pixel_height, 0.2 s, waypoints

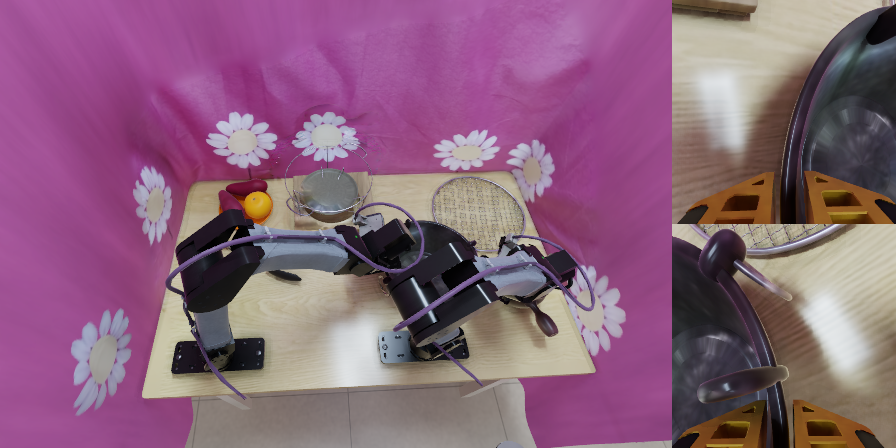R 340 768 359, -10 84 53, 84 36 -41, 8. L 121 759 403, 33 82 48, 92 -38 1, 9. Camera 848, 1 84 55, 100 -1 0

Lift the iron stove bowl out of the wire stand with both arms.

R470270075510496506492 L380257077501499503491
